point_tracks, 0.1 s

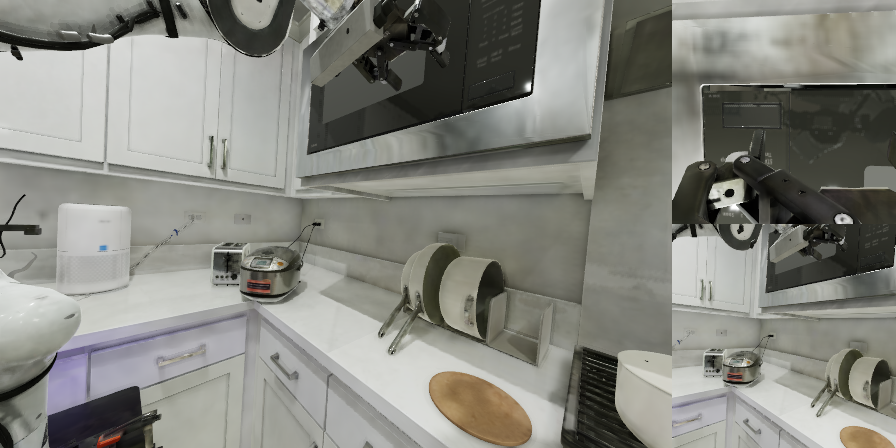R 150 -259 405, 78 29 55, -56 -8 83, 87. Camera 380, 7 -100 -3
0: (374.1, 23.6, 0.339)
1: (450.6, 60.9, 0.361)
2: (397.6, 88.7, 0.449)

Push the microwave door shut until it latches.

0: (367.7, 19.6, 0.333)
1: (446.4, 57.2, 0.354)
2: (393.3, 87.2, 0.443)
